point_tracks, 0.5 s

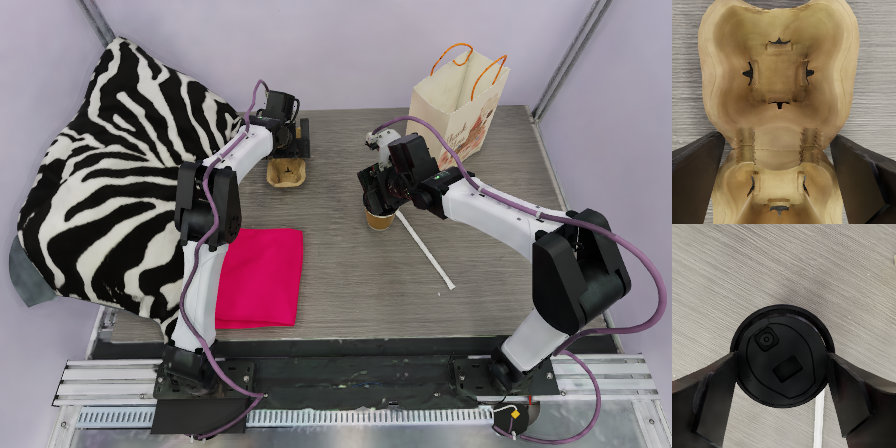R 108 -71 874, -35 -18 92, 86 -46 23, 72. L -137 -196 1049, 1 -15 99, 100 -4 -1, 86. Camera 856, -3 -50 -87
0: (410.1, 199.7, 0.763)
1: (366.0, 202.2, 0.863)
2: (399.1, 184.7, 0.884)
10: (280.2, 151.6, 0.930)
11: (305.9, 152.6, 1.048)
12: (267.6, 154.1, 1.050)

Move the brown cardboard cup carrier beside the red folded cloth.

0: (409.4, 204.4, 0.776)
1: (366.7, 205.7, 0.876)
2: (397.9, 189.3, 0.896)
10: (280.2, 151.3, 0.929)
11: (303.2, 152.5, 1.048)
12: (270.2, 153.8, 1.049)
